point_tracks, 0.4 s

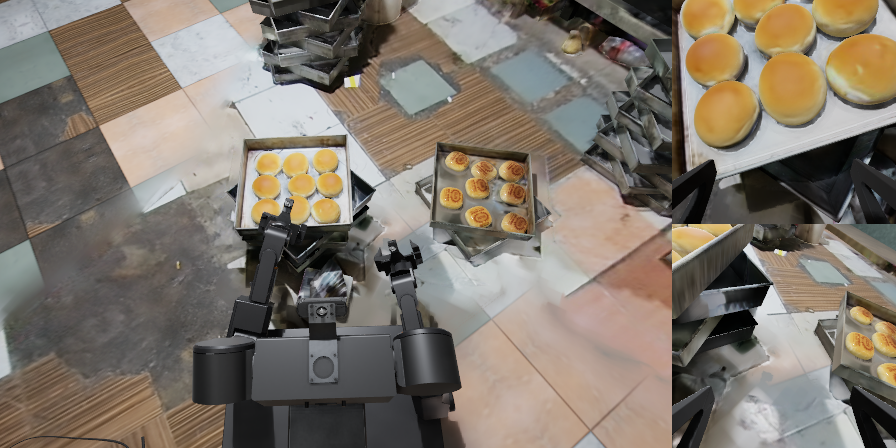R 197 76 1342, -3 -62 79, 95 -27 -18, 99. L -167 -1 1338, 3 -24 97, 95 30 4, 99. Camera 1509, -2 -48 -88
0: (401.1, 272.8, 1.247)
1: (378.2, 251.6, 1.352)
2: (413.3, 242.3, 1.331)
10: (279.3, 233.3, 1.222)
11: (302.7, 229.2, 1.341)
12: (268.1, 218.4, 1.336)

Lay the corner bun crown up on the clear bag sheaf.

0: (401.1, 272.8, 1.247)
1: (378.2, 251.6, 1.352)
2: (413.2, 242.3, 1.331)
10: (304.1, 202.6, 1.251)
11: (326.4, 212.2, 1.365)
12: (293.4, 201.3, 1.377)
